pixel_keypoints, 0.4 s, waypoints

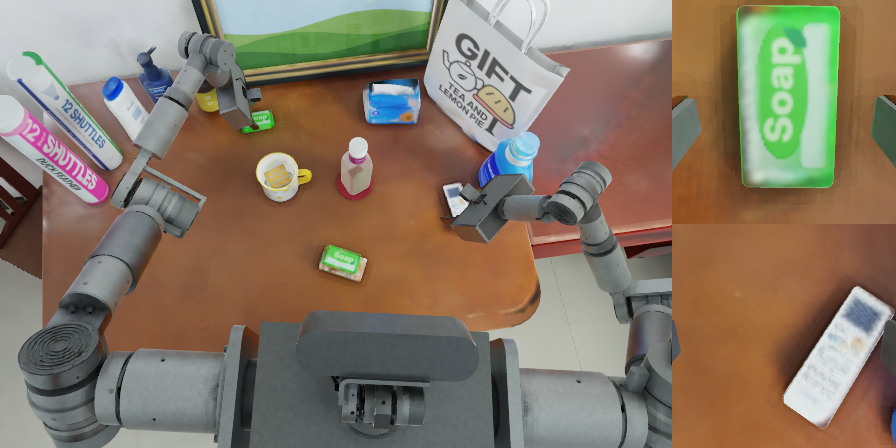R 267 -38 1123, -36 -5 93, 68 -69 23, 78. L -212 -279 1303, 26 25 93, 21 93 -31, 66. Camera 1196, 0 -32 -95

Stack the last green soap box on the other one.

R657476500608495501634453499 L400308518424366515417320517
